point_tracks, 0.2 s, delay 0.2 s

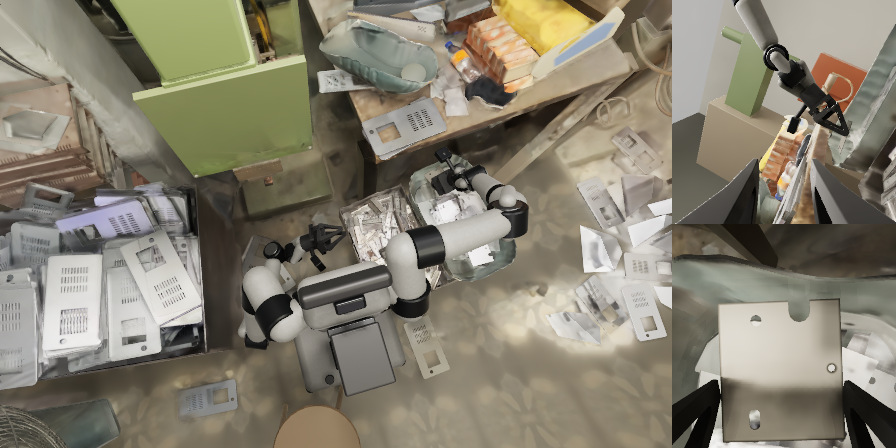R 373 -154 1429, -21 -4 98, 86 -48 17, 73. L 17 25 1294, 92 -31 -25, 38 51 77, 30. Camera 1302, 0 -28 -96
0: (459.2, 177.8, 1.311)
1: (431.1, 186.5, 1.421)
2: (452.4, 174.3, 1.436)
10: (307.5, 242.9, 1.324)
11: (344.1, 235.6, 1.313)
12: (338.4, 228.0, 1.275)

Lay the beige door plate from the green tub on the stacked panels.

0: (461.7, 178.1, 1.297)
1: (433.9, 186.8, 1.407)
2: (454.5, 175.0, 1.422)
10: (307.5, 242.9, 1.324)
11: (344.2, 235.6, 1.314)
12: (338.4, 227.8, 1.275)
